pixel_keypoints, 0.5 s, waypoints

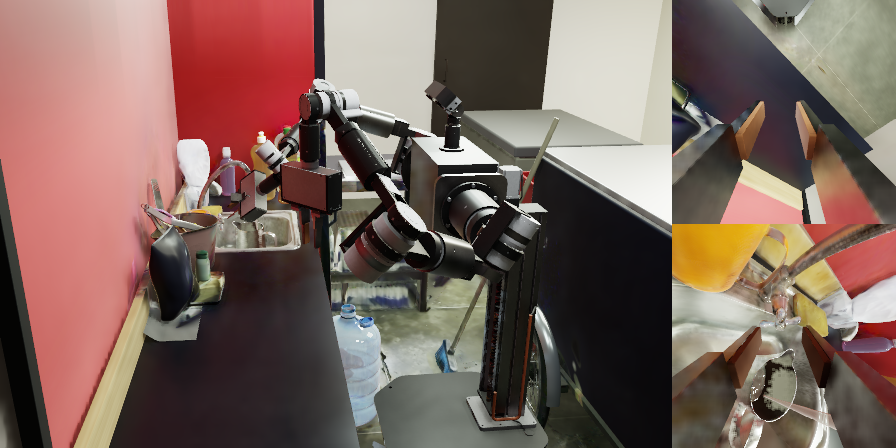R -342 -40 2131, -66 39 64, -8 -89 46, 35. L -53 35 1430, 1 94 34, 74 22 -63, 28. Camera 774, 0 -94 -34

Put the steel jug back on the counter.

R443455480418493472421470481 L475446500485529499467520502
